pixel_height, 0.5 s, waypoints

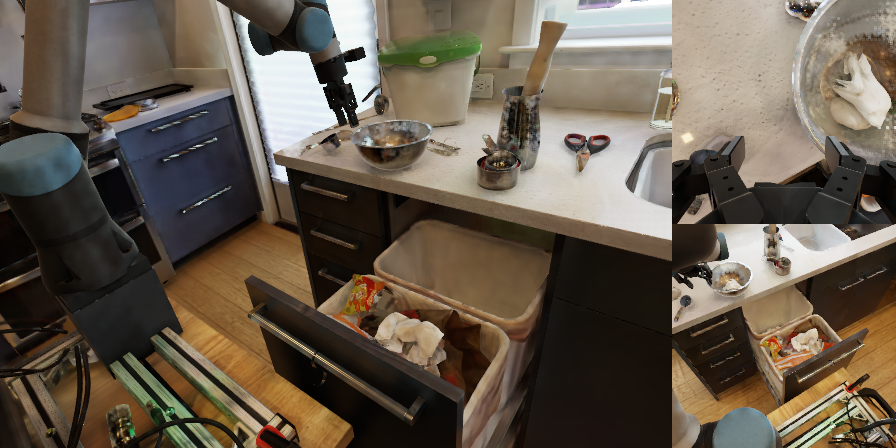R -9 288 986, 20 98 -8, 38 -15 -91, 70. Camera 382, -7 51 86, 99 13 0

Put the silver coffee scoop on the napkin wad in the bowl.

R301128075523555468501
